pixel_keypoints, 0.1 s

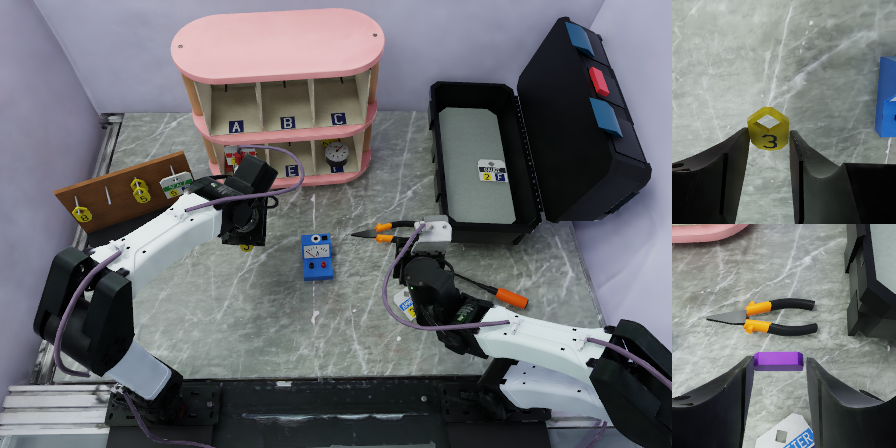R 148 44 957, -4 -68 73, 100 -3 3, 36. L -178 28 976, -7 6 100, 100 7 7, 27. Camera 961, 2 -52 -85

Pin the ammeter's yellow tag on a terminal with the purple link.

R585605500570534501580533499 L435512517445552501435549505
